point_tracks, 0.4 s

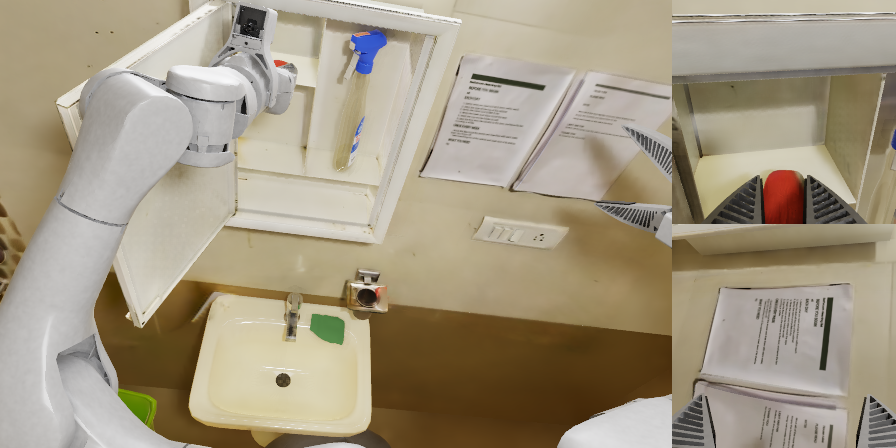R 434 -87 732, -35 -50 79, 2 -85 -53, 119. L -95 -248 751, 10 -43 90, 97 23 1, 32. Camera 1257, 16 -64 -75
0: (689.9, 204.0, 0.637)
1: (602.6, 206.7, 0.769)
2: (632.2, 124.9, 0.695)
10: (257.9, 79.0, 0.643)
11: (292.2, 71.4, 0.751)
12: (260.6, 63.7, 0.751)

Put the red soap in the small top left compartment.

0: (689.9, 204.0, 0.637)
1: (602.6, 206.6, 0.769)
2: (632.2, 124.9, 0.695)
10: (265.1, 67.6, 0.668)
11: (297.0, 61.8, 0.775)
12: (268.4, 54.8, 0.775)
